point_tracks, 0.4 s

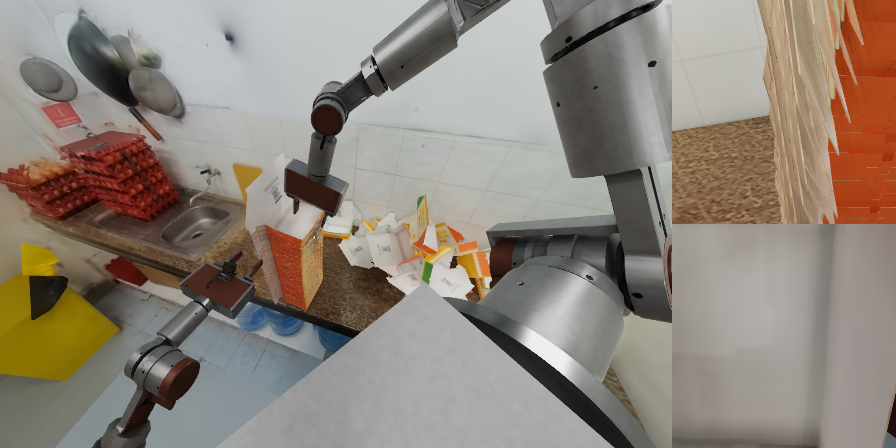R -77 -24 642, -21 58 79, 90 43 -8, 84. L -259 106 648, 34 -52 79, 92 36 -16, 64. Base. Head -36 43. Camera 951, 1 -73 -68
0: (315.3, 186.6, 0.548)
1: (294.3, 208.4, 0.647)
2: (325.6, 223.4, 0.638)
10: (217.9, 290.3, 0.554)
11: (261.0, 265.3, 0.642)
12: (236.9, 254.3, 0.655)
base: (0.000, 0.000, 0.000)
head: (-0.622, 0.750)

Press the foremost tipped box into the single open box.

0: (323.0, 161.5, 0.507)
1: (299.0, 188.8, 0.605)
2: (332.8, 204.5, 0.597)
10: (200.4, 294.8, 0.502)
11: (249.9, 267.0, 0.590)
12: (223.9, 254.9, 0.603)
